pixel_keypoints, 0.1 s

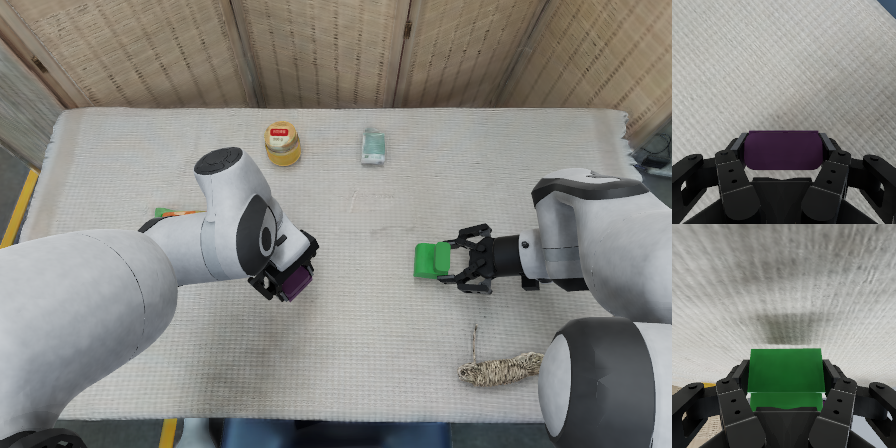R 224 78 852, -77 15 62, -13 91 -38, 59. L -79 113 810, 24 61 75, -68 66 -32, 59. Camera 866, -1 -39 -92

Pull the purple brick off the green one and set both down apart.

R674552507612556491614583508 L423549513439608522454587505
